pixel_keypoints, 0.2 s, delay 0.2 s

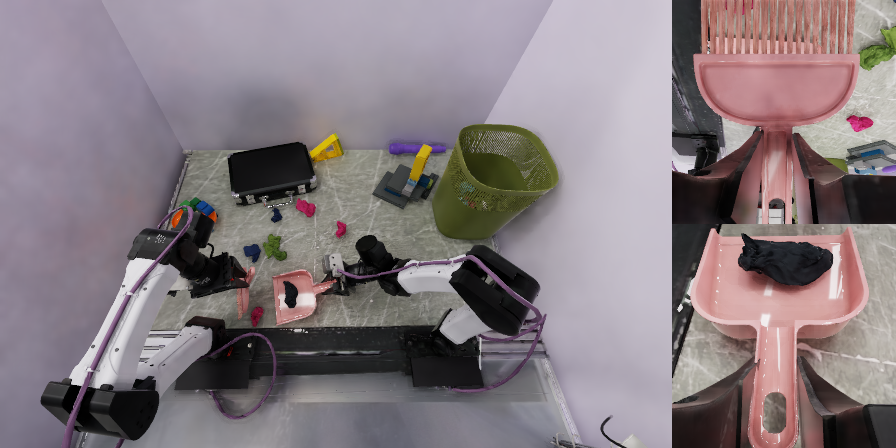R -33 183 819, -92 31 24, -18 -87 46, 26. L -233 142 709, 18 47 87, -22 -84 50, 22. Camera 858, 2 -52 -86

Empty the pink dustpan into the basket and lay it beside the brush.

R529582503491605511489595496 L381560500406579492407591508
